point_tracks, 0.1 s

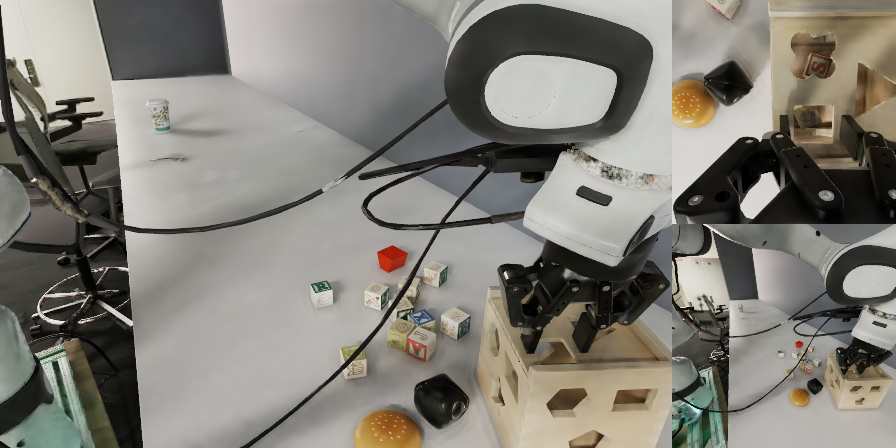R 217 114 453, 4 79 61, 100 -3 -2, 47. Camera 458, -4 -89 -45
0: (592.6, 246.7, 0.380)
1: (521.5, 340.0, 0.453)
2: (589.7, 338.6, 0.452)

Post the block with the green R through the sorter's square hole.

0: (536.0, 204.1, 0.391)
1: (477.2, 304.8, 0.462)
2: (542.4, 302.0, 0.462)
